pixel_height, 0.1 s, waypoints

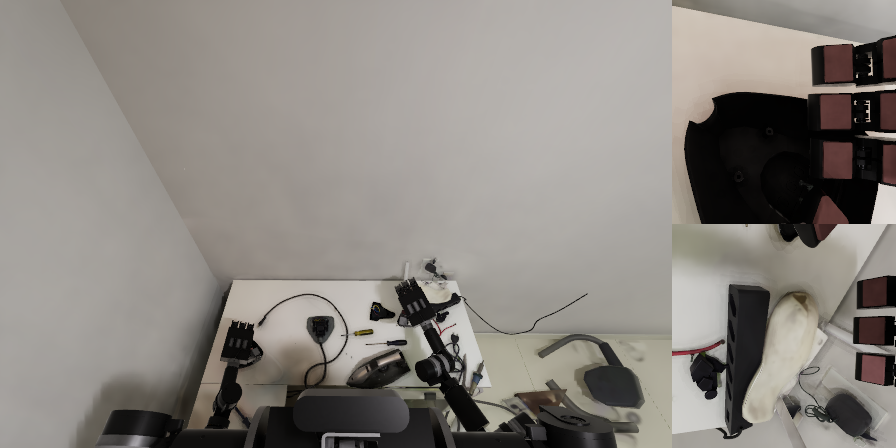R 295 1263 669, -71 57 42, 46 -7 88, 66, tips -27 91 162, -18 158 184, -23 181 160, -21 200 131. L -421 1373 529, 60 67 44, 70 -17 -70, 18, tips -17 -101 154, -33 -114 134, -39 -135 113, -38 -153 86. Camera 1410, -1 73 68, 100 2 0

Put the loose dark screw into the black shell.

R406305147500500500499t500500501i500500500m501501501r501501501 L247344060500500500499t501500500i500500500m500500500r500500500
